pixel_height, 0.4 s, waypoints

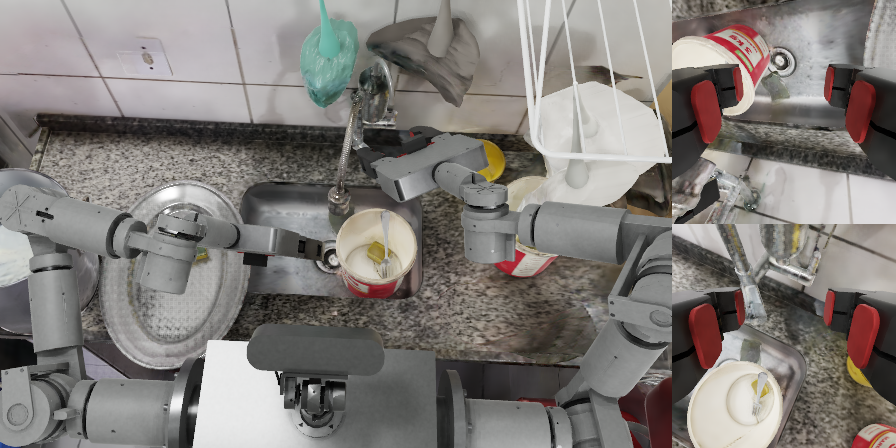R 118 1121 723, -22 72 65, 92 -6 38, 106. L -99 1223 530, 29 91 31, -94 22 25, 106. Camera 1334, 0 90 43, 100 0 0

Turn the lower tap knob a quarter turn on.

R390149208500499499500 L290249111
